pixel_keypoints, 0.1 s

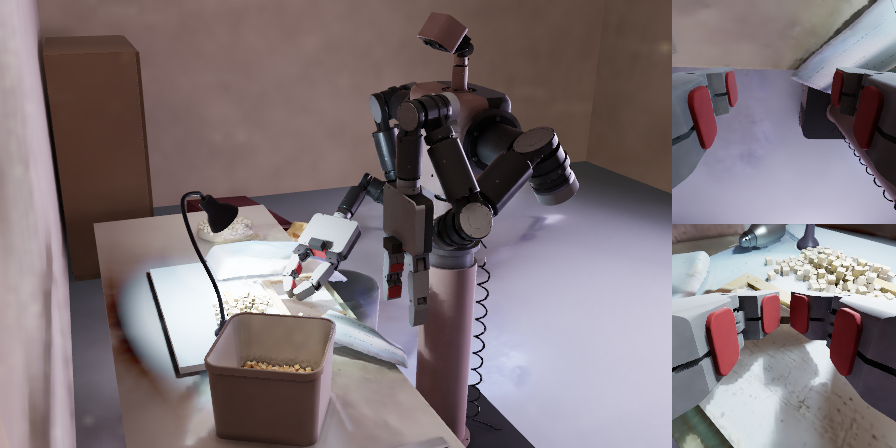R -111 186 1894, -46 73 -50, -84 -17 52, 15. L 146 178 1551, 1 93 37, -34 -35 87, 104. Camera 851, 0 -94 -34

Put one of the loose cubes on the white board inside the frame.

R479555501462609502454605499 L570548501555604503582646500
